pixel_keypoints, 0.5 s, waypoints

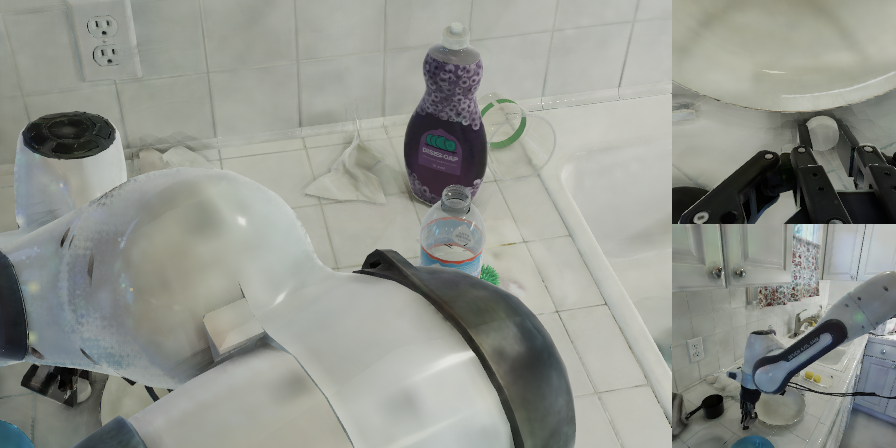R -264 161 982, -19 66 72, -35 64 -68, 25. Camera 800, -1 -73 -68

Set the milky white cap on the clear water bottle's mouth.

R257513428262628426252650442
